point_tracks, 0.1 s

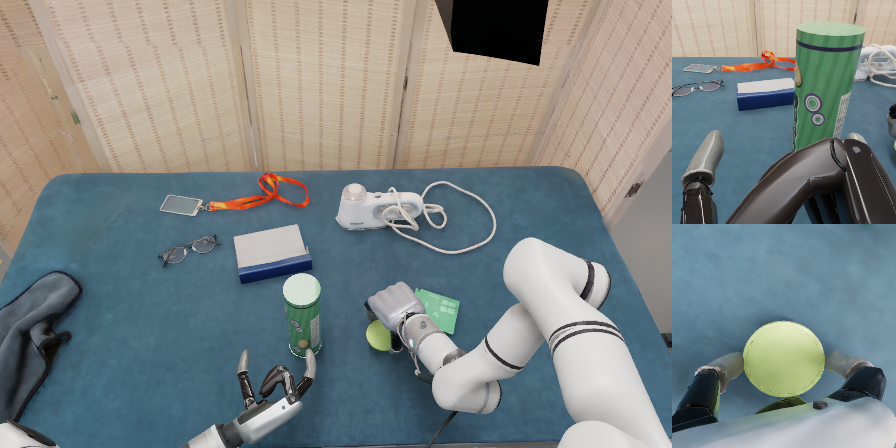R 96 214 1000, -2 65 76, -45 -69 57, 65, tips 13 85 133, 5 137 157, -7 76 90, -25 81 80, -43 81 72. L -101 223 861, -3 -63 77, 100 -2 3, 93, tips 17 69 142, 29 150 151, 30 76 89, 42 82 72, 60 82 66. Camera 937, 2 -65 -76
0: (391.1, 300.5, 0.909)
1: (396.2, 350.9, 0.976)
2: (374.3, 315.8, 1.025)
3: (0.013, 0.085, 0.133)
4: (0.005, 0.137, 0.157)
5: (-0.007, 0.076, 0.090)
6: (-0.025, 0.081, 0.080)
7: (-0.043, 0.081, 0.072)
10: (271.5, 422.2, 0.768)
11: (309.7, 355.1, 0.862)
12: (242.9, 356.6, 0.859)
13: (0.017, 0.069, 0.142)
14: (0.029, 0.150, 0.151)
15: (0.030, 0.076, 0.089)
16: (0.042, 0.082, 0.072)
17: (0.060, 0.082, 0.066)

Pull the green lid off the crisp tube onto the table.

0: (390.2, 306.6, 0.921)
1: (389.5, 346.6, 1.001)
2: (379.2, 329.7, 1.025)
3: (0.013, 0.084, 0.133)
10: (250.8, 429.7, 0.751)
11: (293.3, 360.2, 0.845)
12: (221.9, 362.0, 0.842)
